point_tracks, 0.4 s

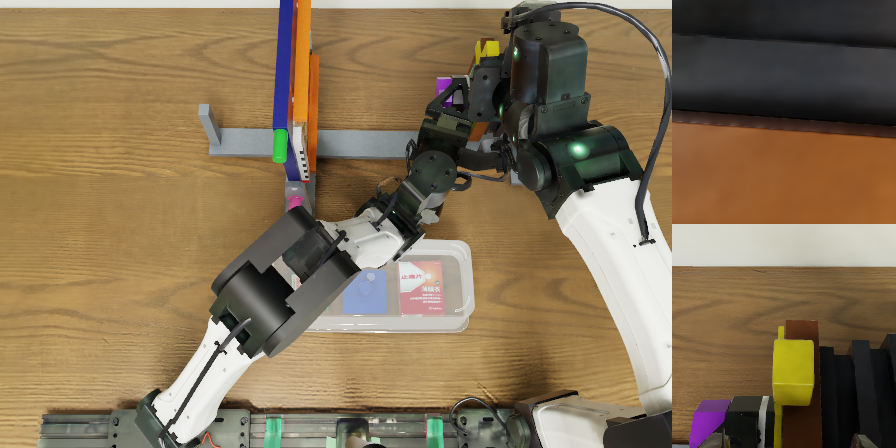R 205 -196 702, 1 -59 81, 100 1 0, 35. L 177 -189 824, 33 -90 26, 6 30 95, 48. Camera 890, 1 -33 -94
0: (525.6, 108.0, 0.605)
1: (478.1, 67.2, 0.702)
2: (522.0, 67.8, 0.702)
10: (433.1, 167.0, 0.793)
11: (453.3, 106.8, 0.857)
12: (460.1, 82.8, 0.792)

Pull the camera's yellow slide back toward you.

0: (525.6, 107.9, 0.605)
1: (478.4, 67.1, 0.702)
2: (521.7, 67.7, 0.702)
10: (436.9, 166.4, 0.786)
11: (456.5, 105.1, 0.847)
12: (464.9, 85.1, 0.794)
